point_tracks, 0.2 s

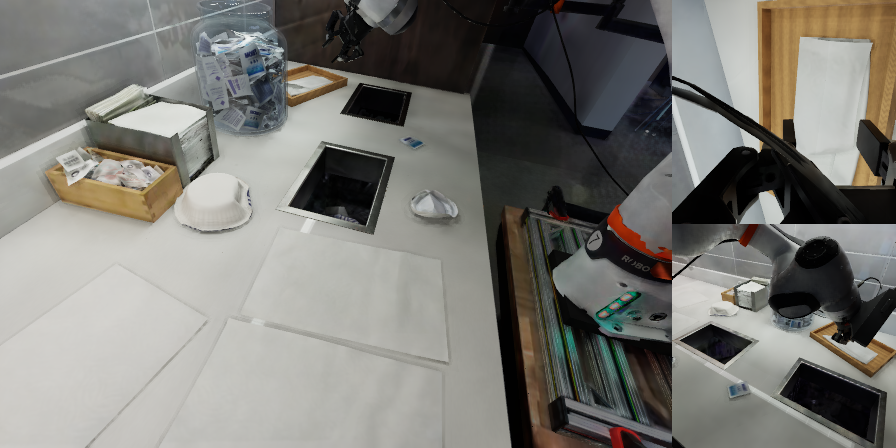R -16 -523 1003, -60 22 77, 52 84 17, 48. Camera 400, 9 -74 -67
0: (356.2, 25.6, 0.911)
1: (324.7, 42.1, 0.997)
2: (336.5, 62.9, 1.009)

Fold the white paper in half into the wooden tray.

0: (369.6, 20.6, 0.876)
1: (336.5, 41.4, 0.964)
2: (349.7, 62.1, 0.972)
